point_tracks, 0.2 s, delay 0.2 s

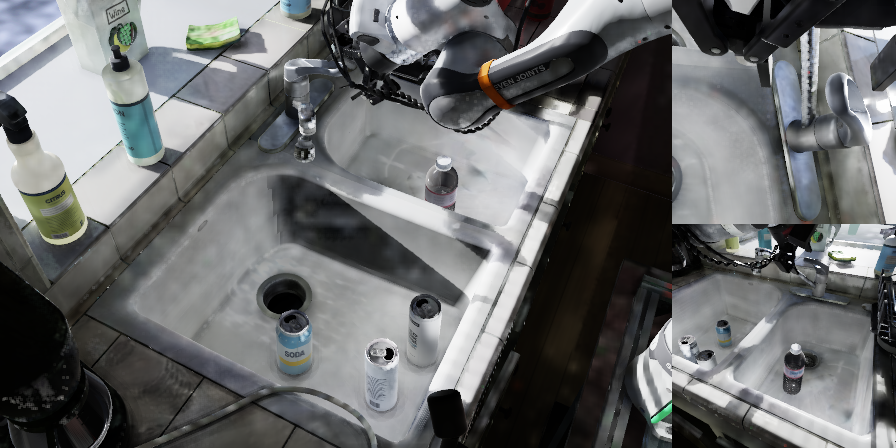R 14 -258 1131, -47 16 87, -54 -83 -14, 74. Camera 847, 0 -66 -75
0: (380.3, 49.6, 1.027)
1: (358.5, 99.5, 1.138)
2: (329.6, 53.6, 1.125)

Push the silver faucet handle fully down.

0: (398.1, 4.7, 0.943)
1: (375.9, 67.3, 1.055)
2: (339.2, 10.8, 1.040)
